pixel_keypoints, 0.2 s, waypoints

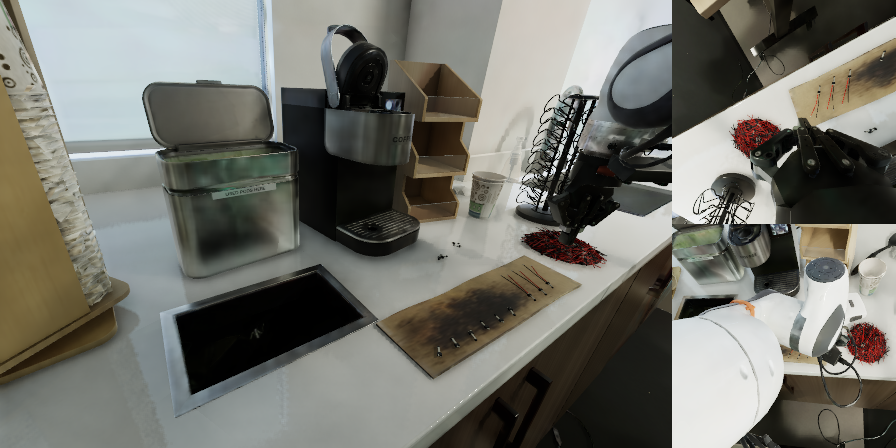R 454 27 579, -6 89 45, -99 -2 -10, 4. Camera 331, 4 -91 -42

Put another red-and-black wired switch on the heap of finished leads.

R764426598744508584737508586
